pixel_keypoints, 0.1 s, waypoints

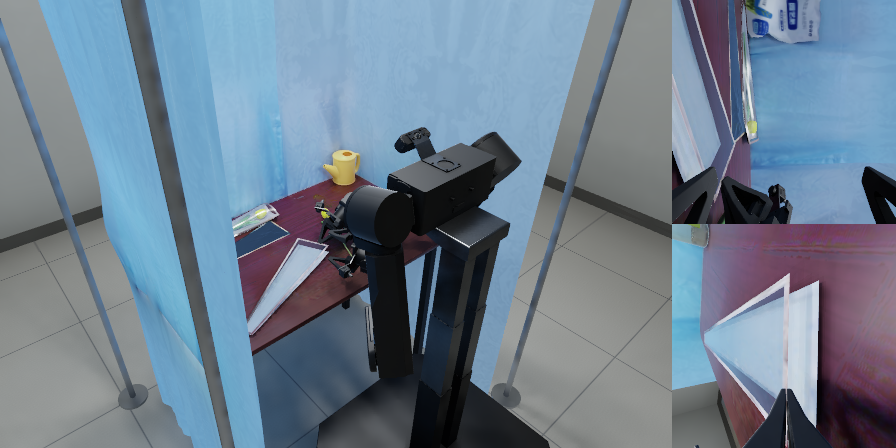R -50 56 1696, -64 76 -12, 25 35 90, 1. L -12 68 1526, -89 -28 37, 2 -82 -57, 99. Camera 1045, 0 -83 -56

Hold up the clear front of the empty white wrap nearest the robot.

R513478485490517492491518487 L532551501497510500496555500
